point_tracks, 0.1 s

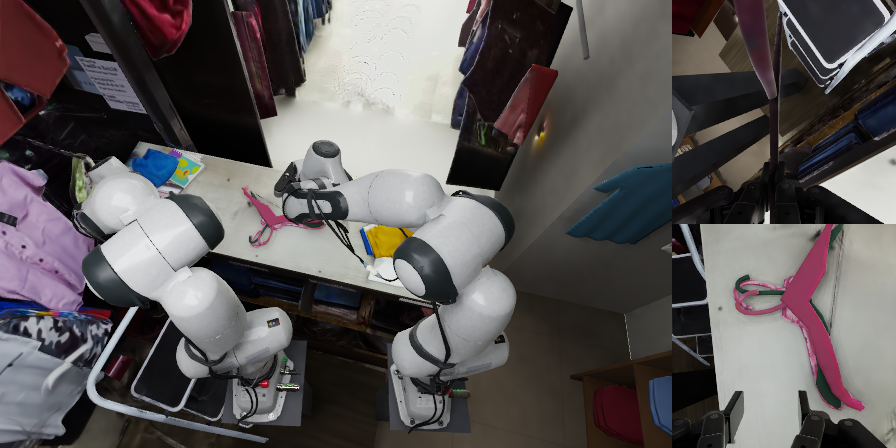R -115 -25 1186, -26 45 85, 40 -75 52, 49. L -482 90 1147, 32 69 65, -50 -46 73, 7. Camera 1184, -1 -50 -87
0: (308.0, 197.3, 1.083)
1: (295.8, 224.2, 1.168)
2: (305.4, 208.4, 1.203)
10: (158.9, 226.3, 1.069)
11: (182.2, 250.3, 1.157)
12: (183.8, 254.8, 1.137)

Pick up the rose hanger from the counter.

0: (308.2, 193.1, 1.106)
1: (299.7, 221.2, 1.191)
2: (307.3, 204.8, 1.227)
10: (147.1, 236.2, 1.053)
11: (170.5, 259.6, 1.142)
12: (171.1, 263.6, 1.128)
